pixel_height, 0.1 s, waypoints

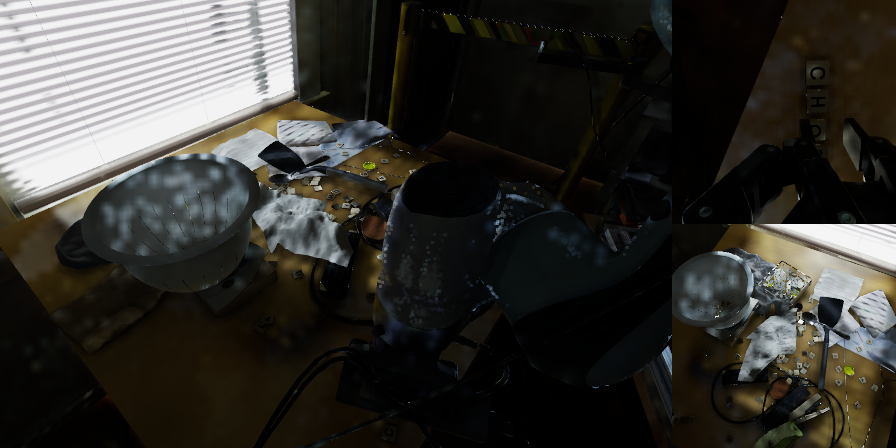R 83 507 228, -2 100 -1, -97 -1 25, 29. Camera 542, 1 66 75, 100 -1 0

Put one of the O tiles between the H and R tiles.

R412362119500500498499
